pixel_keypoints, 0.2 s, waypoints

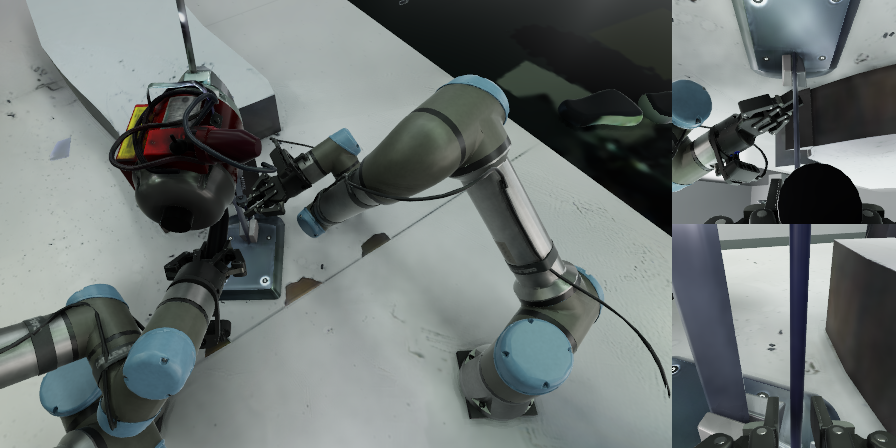R -226 -38 1045, -85 52 13, -39 -77 52, 24. L -225 45 770, -4 -41 91, -100 5 -2, 38. Camera 925, -1 -55 -84

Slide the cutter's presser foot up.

R450442501414487503410471499 L365586500370537500395534500
